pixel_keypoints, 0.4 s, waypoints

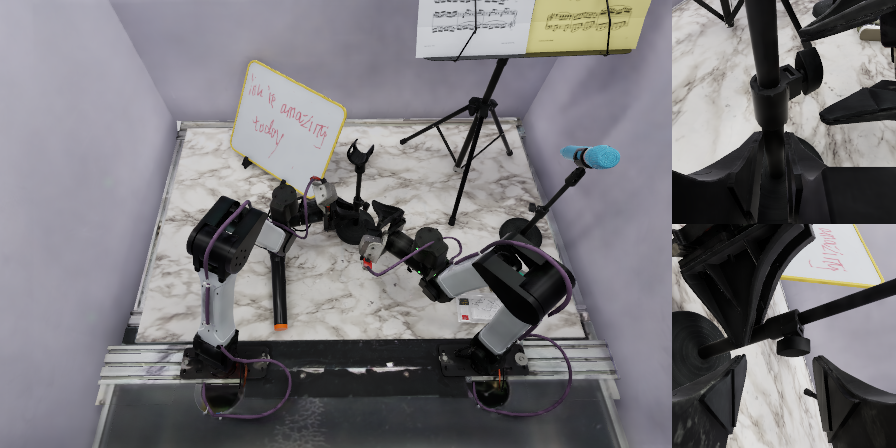R 86 -23 952, -76 -54 36, 28 -77 -58, 53. L 47 -35 1004, 97 -21 12, 24 84 -48, 16. Camera 949, -1 -50 -87

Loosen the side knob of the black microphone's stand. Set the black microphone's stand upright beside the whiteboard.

R586524463538495446548472481 L473504511518498519516490513
